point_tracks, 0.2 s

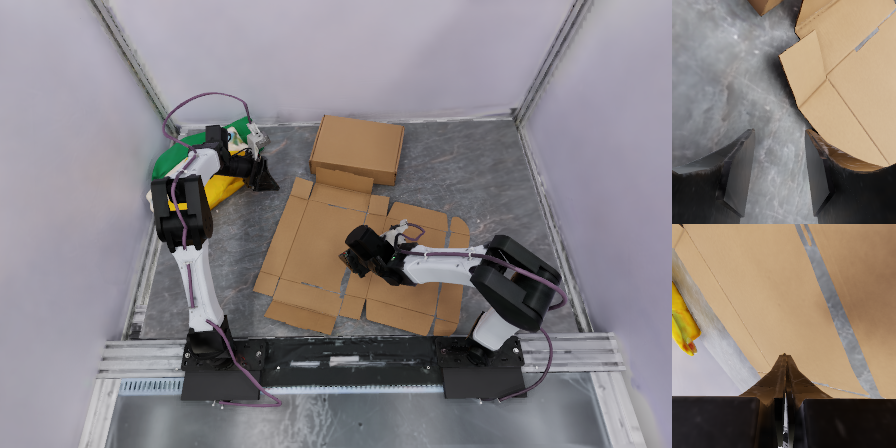R 23 82 1004, -30 -14 94, 47 84 28, 0. L -188 -123 1131, 82 3 58, 49 50 -71, 39. Camera 982, -4 -48 -88
0: (361.3, 266.3, 0.891)
1: (343.1, 252.0, 1.001)
2: (346.6, 258.2, 1.007)
10: (233.6, 178.5, 1.061)
11: (276.6, 186.8, 1.109)
12: (269.3, 178.3, 1.152)

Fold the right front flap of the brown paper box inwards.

0: (361.7, 266.2, 0.889)
1: (343.5, 251.7, 0.999)
2: (347.0, 257.9, 1.005)
10: (237.1, 173.8, 1.069)
11: (279.8, 184.9, 1.107)
12: (274.7, 176.0, 1.151)
